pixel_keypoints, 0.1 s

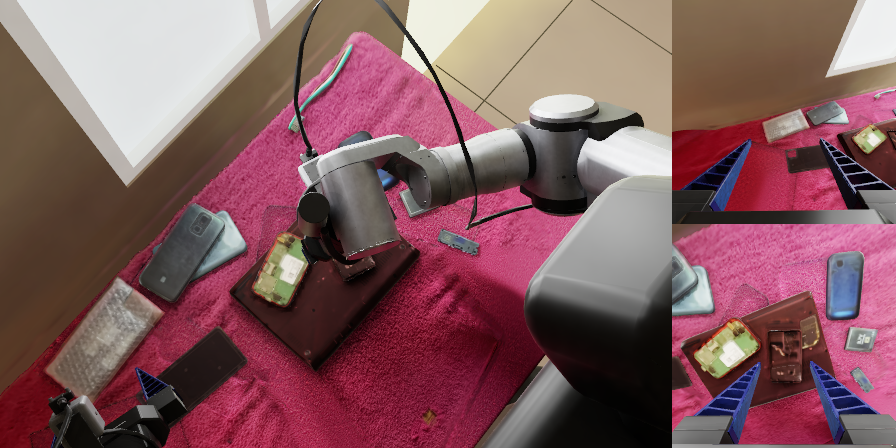R 13 24 1160, -8 13 99, 88 -46 14, 72. L -284 211 937, -46 -48 75, 83 -54 16, 103. Camera 1183, -1 -30 -95

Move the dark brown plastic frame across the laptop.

R518512502484545503534505502
